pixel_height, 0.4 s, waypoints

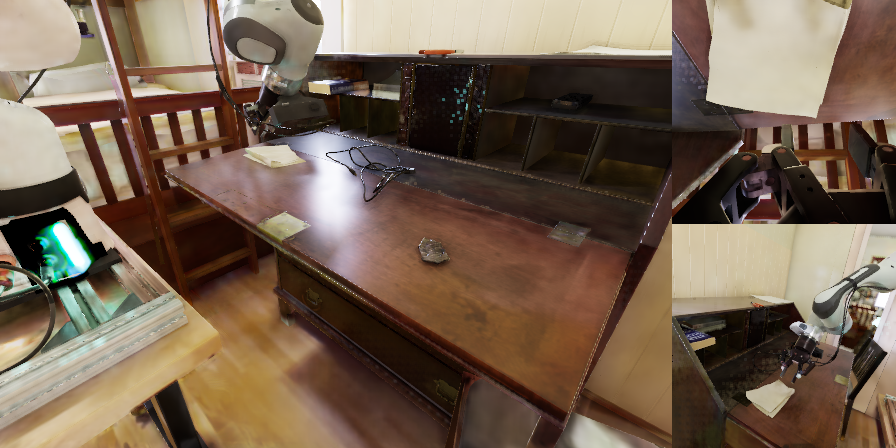R -196 192 882, -42 73 54, -77 2 -64, 45. Camera 274, -1 48 88, 100 2 0

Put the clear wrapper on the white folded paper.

R281129104480513493501
